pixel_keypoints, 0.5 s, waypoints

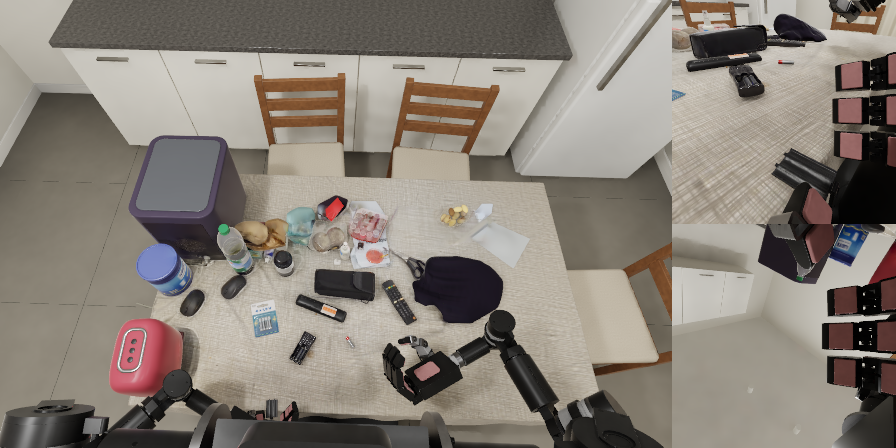R 179 359 1129, -81 -18 55, -57 8 -82, 44, tips -25 92 159, -30 137 164, -37 157 139, -34 178 114. L -201 601 1206, 18 65 74, -98 19 7, 55, tips -24 -98 159, -25 -153 167, -31 -176 143, -30 -195 116. Camera 1371, 0 -47 -88

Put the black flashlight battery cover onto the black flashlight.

R599703500564677497556685503t500500500i500500500m500500500r500500500 L426766513428785512448781512t499500500i500500500m500500500r500500500
